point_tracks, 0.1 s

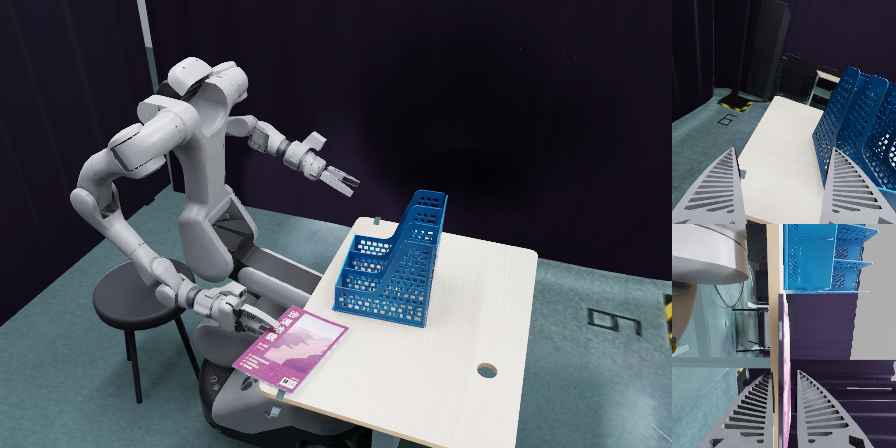R -165 282 1528, 89 28 -35, 3 -82 -58, 29. L 54 -115 1833, 87 50 -2, -19 29 -94, 119. Camera 1102, 0 -83 -56
0: (236.5, 314.6, 1.571)
1: (274.3, 336.3, 1.543)
2: (273.7, 323.2, 1.514)
10: (320.4, 169.2, 1.835)
11: (349.2, 193.1, 1.767)
12: (356.4, 183.0, 1.898)

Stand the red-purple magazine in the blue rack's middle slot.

0: (239.2, 312.5, 1.579)
1: (274.9, 336.3, 1.545)
2: (274.3, 322.9, 1.516)
